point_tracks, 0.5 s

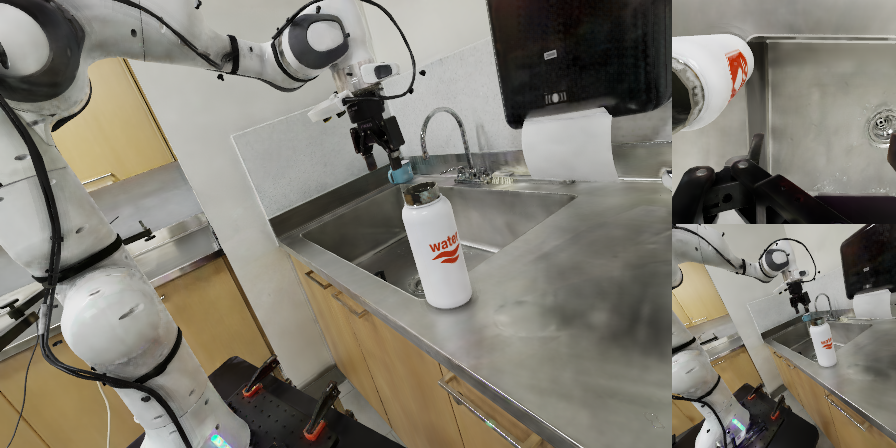R 106 -117 709, 34 89 29, -43 -13 89, 88. Camera 659, -33 -89 -31
0: (367.8, 115.6, 0.673)
1: (399.9, 169.8, 0.660)
2: (371.6, 170.7, 0.757)

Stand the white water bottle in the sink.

0: (383.3, 100.4, 0.586)
1: (419.6, 163.3, 0.575)
2: (385.7, 164.0, 0.671)
